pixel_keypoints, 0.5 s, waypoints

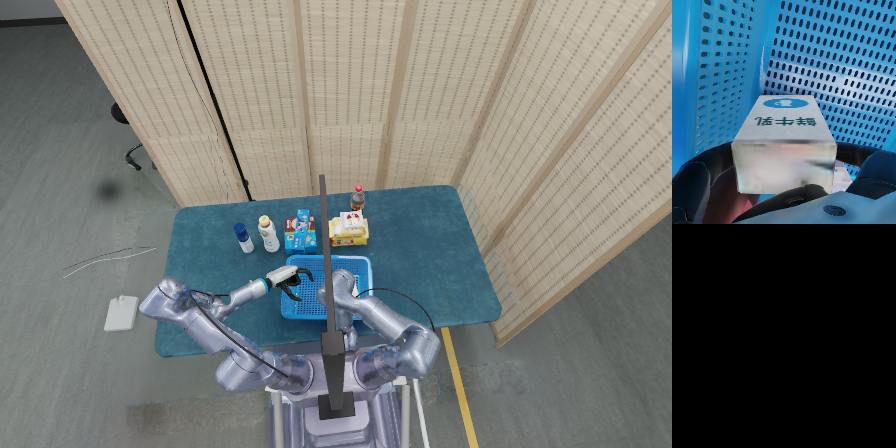R 17 285 1294, 7 58 81, -21 -79 58, 61, tips 7 86 128, -1 137 143, -14 79 95, -27 82 77, -43 81 68. L -111 235 1206, 81 58 12, 48 -76 45, 74, tips 8 80 132, 23 142 144, 25 77 89, 38 78 75, 54 78 64. Camera 1331, -1 -56 -83

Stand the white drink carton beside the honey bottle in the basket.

R502592504506622509503600499t500500500i500500500 L442570500477579502461617498t500502499i500498500
